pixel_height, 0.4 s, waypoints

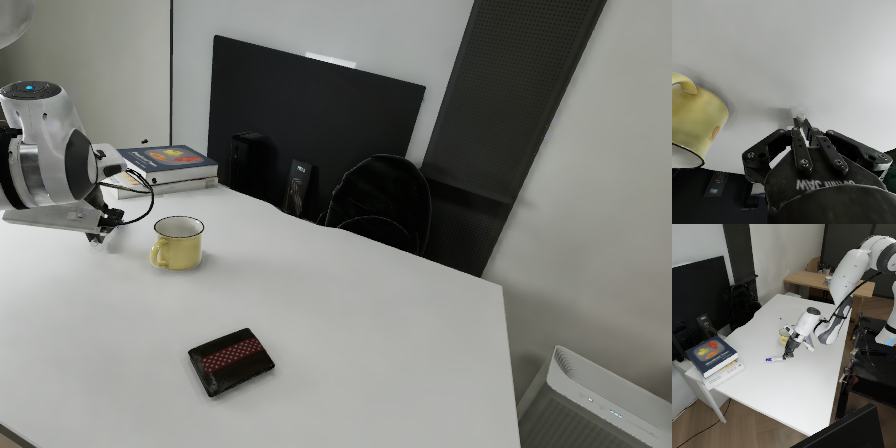R -425 449 670, -5 92 39, -99 -1 -12, 14. Camera 478, 9 43 90, 98 -20 0

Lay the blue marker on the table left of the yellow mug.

R096235025503497499486
